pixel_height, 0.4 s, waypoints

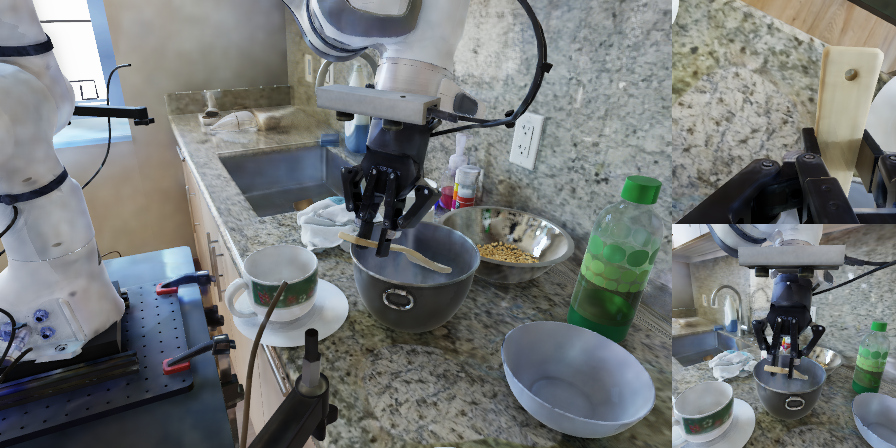R 47 270 485, -22 94 -28, -77 1 64, 26. Camera 631, 0 45 89, 100 0 0

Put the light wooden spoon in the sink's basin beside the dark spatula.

R352208401525500482474
